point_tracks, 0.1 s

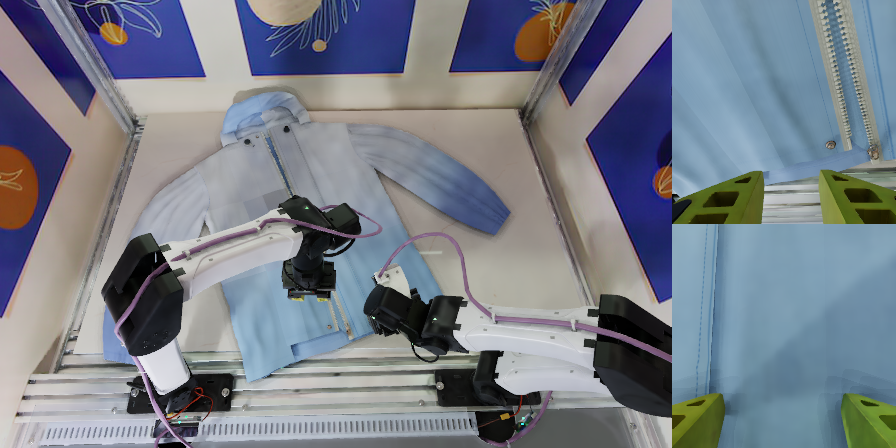R 114 177 855, -18 -2 98, 93 -33 16, 56. L -51 148 802, 0 62 79, 100 2 -1, 25. Camera 857, -1 -51 -86
0: (408.3, 320.0, 0.737)
1: (372.5, 311.9, 0.849)
2: (404.4, 299.1, 0.861)
10: (307.9, 264.8, 0.708)
11: (322.3, 296.6, 0.802)
12: (300.1, 296.2, 0.803)

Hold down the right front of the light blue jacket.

0: (405.4, 320.2, 0.745)
1: (369.6, 312.0, 0.856)
2: (401.0, 299.3, 0.869)
10: (307.8, 264.8, 0.708)
11: (322.0, 296.7, 0.802)
12: (300.2, 296.2, 0.802)
